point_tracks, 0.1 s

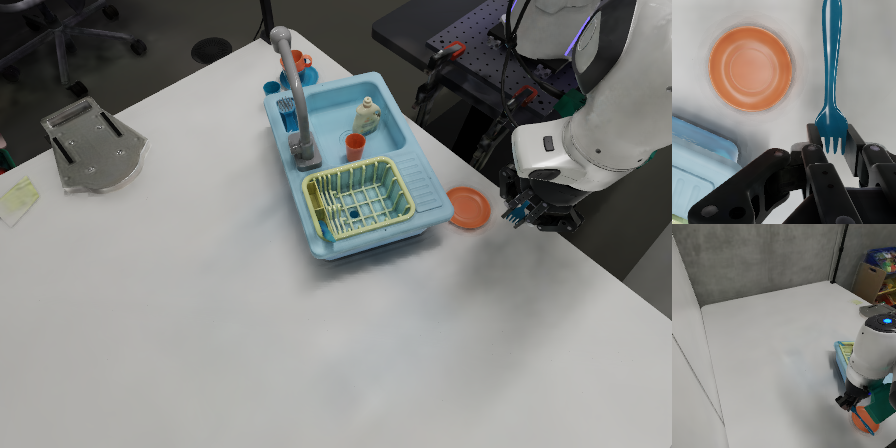R 298 -13 606, -3 38 92, 66 70 -27, 22. Camera 657, 1 -46 -89
0: (557.5, 181.2, 0.495)
1: (505.0, 207.7, 0.612)
2: (525.2, 225.3, 0.601)

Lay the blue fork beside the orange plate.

0: (545.5, 213.1, 0.552)
1: (507.8, 238.7, 0.664)
2: (518.0, 244.8, 0.659)
